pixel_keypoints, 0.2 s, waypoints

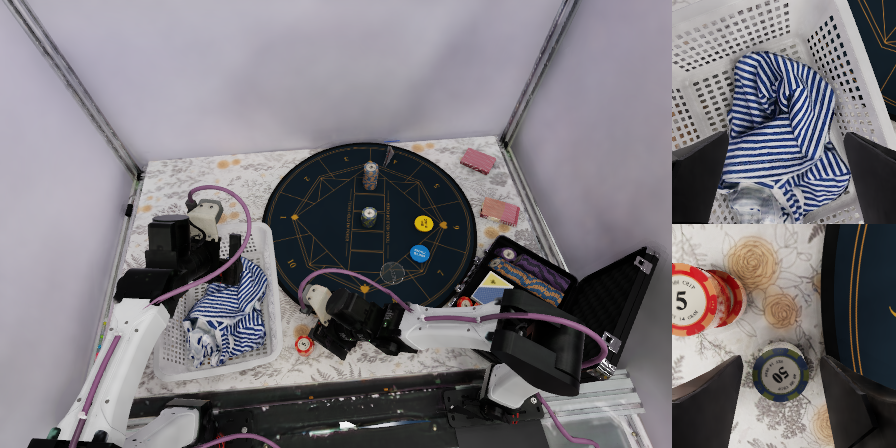R -10 250 908, -59 18 79, 42 -77 49, 60. L -247 82 840, 18 -20 96, 98 13 -15, 88. Camera 930, -2 -54 -84

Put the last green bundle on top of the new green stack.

R529666500491675510500649492 L355586500409563499360552500
